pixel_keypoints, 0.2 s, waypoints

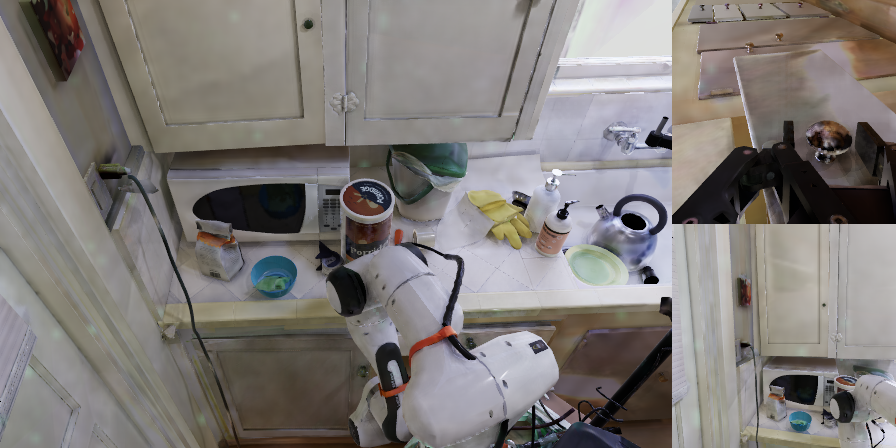R 362 509 1386, 93 -3 38, -26 66 71, 50. Camera 1077, 0 -68 -73

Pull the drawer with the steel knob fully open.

R594785502636767505626780500
